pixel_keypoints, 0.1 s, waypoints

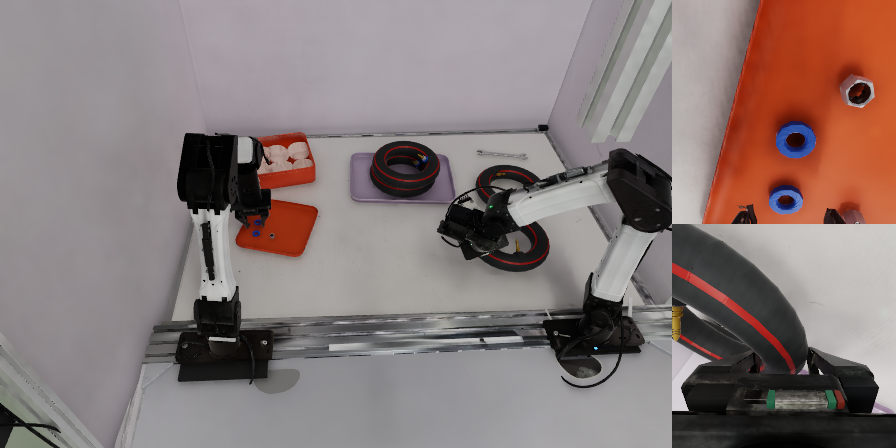R 348 42 1185, 19 8 98, -91 38 15, 43. L -212 -3 1278, 1 68 73, 100 -7 6, 32. Camera 939, 0 -71 -71

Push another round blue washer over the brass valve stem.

R649514487655512489634524488 L415459508432509504409511504
